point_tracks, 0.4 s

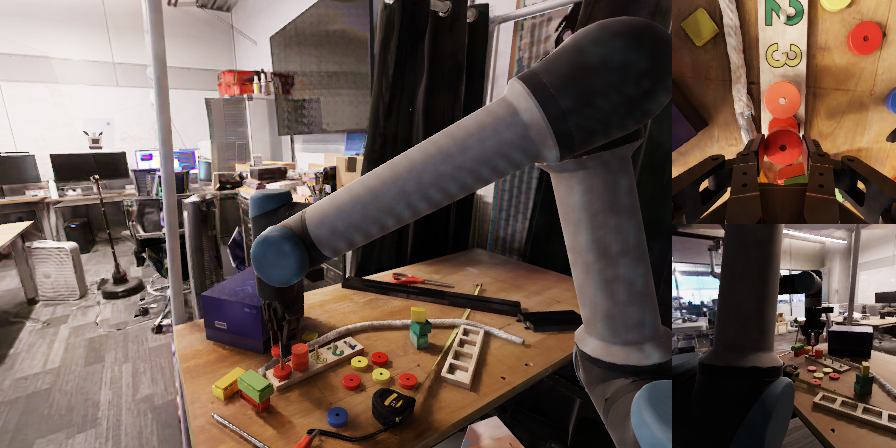R -108 236 667, 3 97 24, 55 19 -81, 33. Camera 471, -3 -97 -24
0: (277.0, 287.1, 0.637)
1: (275.7, 337.0, 0.688)
2: (286.9, 349.8, 0.645)

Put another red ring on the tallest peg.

0: (278.6, 303.3, 0.646)
1: (280.5, 355.5, 0.683)
2: (284.8, 360.6, 0.667)
